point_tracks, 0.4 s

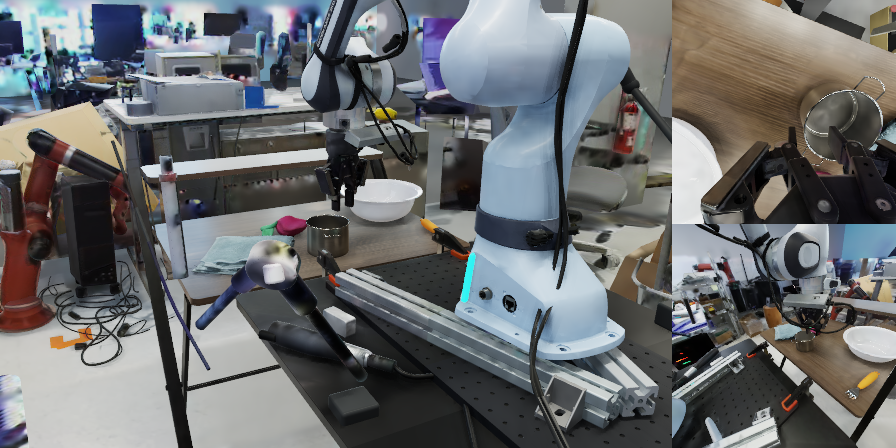R 15 -44 1299, -1 94 34, -70 23 -67, 38. Camera 493, 0 -94 -33
0: (343.5, 149.4, 1.259)
1: (352.1, 200.9, 1.319)
2: (333.6, 206.5, 1.280)

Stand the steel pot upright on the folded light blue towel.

0: (342.9, 168.0, 1.277)
1: (351.6, 218.0, 1.336)
2: (333.3, 224.1, 1.298)
